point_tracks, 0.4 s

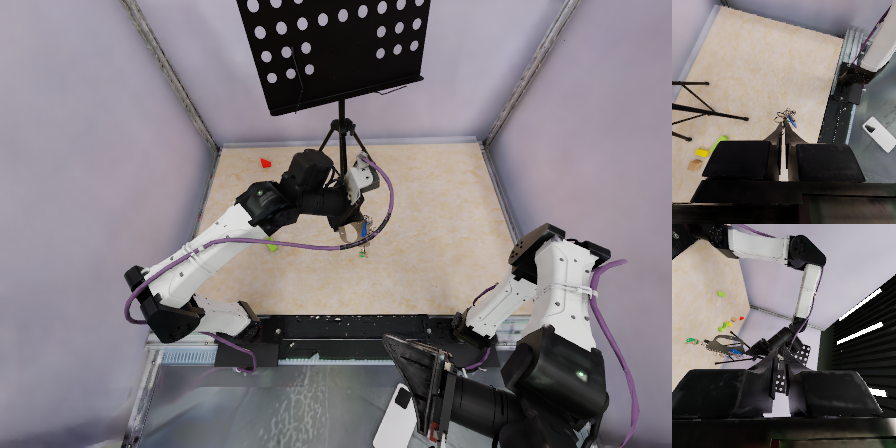R 82 185 408, -92 -17 36, -30 -30 -90, 9. L 56 -20 642, 83 4 56, 29 82 -49, 2. Camera 860, -4 -48 -87
0: (478.8, 376.2, 0.364)
1: (391.6, 345.9, 0.421)
2: (389.4, 347.9, 0.394)
10: (315.6, 212.1, 0.574)
11: (361.1, 219.3, 0.636)
12: (358.0, 211.9, 0.647)

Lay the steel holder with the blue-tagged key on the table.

10: (319.2, 206.3, 0.582)
11: (362.0, 216.0, 0.649)
12: (359.4, 209.2, 0.659)
